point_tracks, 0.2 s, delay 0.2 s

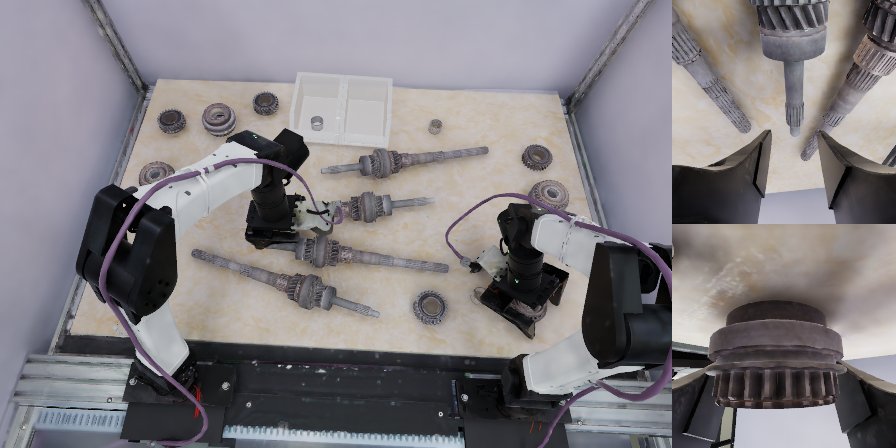R 404 182 826, 28 66 70, 70 -63 32, 90. L -145 21 845, 6 54 84, -10 84 -53, 48. Camera 840, 0 -46 -89
0: (543.2, 281.3, 0.742)
1: (523.5, 335.2, 0.808)
2: (553.6, 296.2, 0.844)
10: (251.8, 199.6, 0.744)
11: (261.9, 248.6, 0.827)
12: (268.1, 220.2, 0.863)

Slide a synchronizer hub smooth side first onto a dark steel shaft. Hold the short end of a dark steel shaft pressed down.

0: (532.1, 273.3, 0.747)
1: (512.5, 327.0, 0.814)
2: (542.9, 288.5, 0.849)
10: (253.2, 206.4, 0.762)
11: (263.7, 253.7, 0.845)
12: (269.6, 225.3, 0.881)
